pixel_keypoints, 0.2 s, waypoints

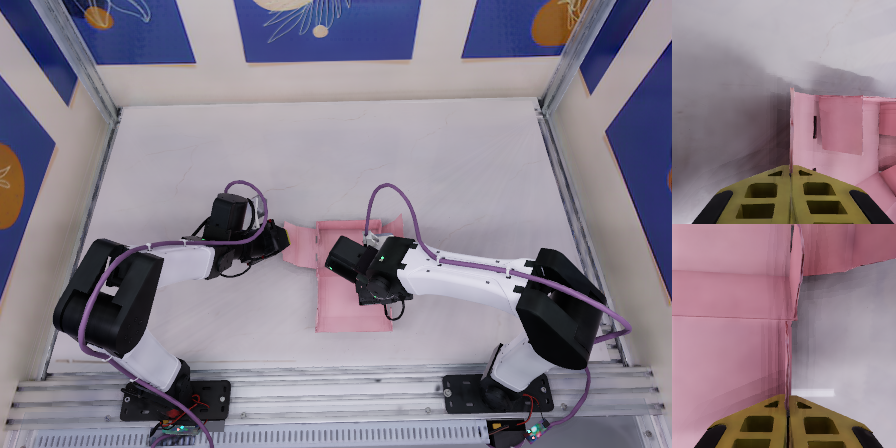R 95 128 962, 10 18 98, 99 -11 -8, 1. L -110 37 1046, 62 -4 79, 73 -36 -59, 1. Camera 964, -1 -51 -86

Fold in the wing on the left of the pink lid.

R545583502540578504547578505 L408532500452526501448528498
